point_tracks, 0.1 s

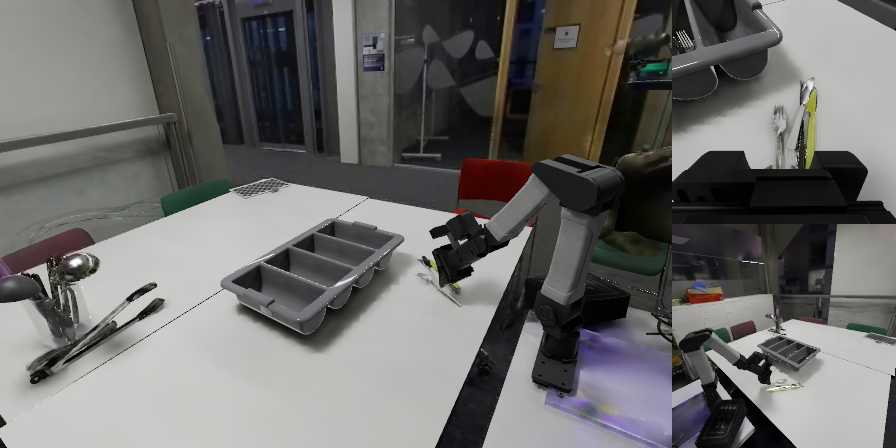R 322 175 1062, -25 41 88, 91 -22 36, 28. Camera 646, -5 -91 -41
0: (470.0, 271.8, 0.957)
1: (439.9, 286.3, 1.054)
2: (453.0, 281.7, 1.071)

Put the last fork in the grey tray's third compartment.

0: (466.2, 272.9, 0.971)
1: (435.8, 285.8, 1.068)
2: (448.6, 281.3, 1.086)
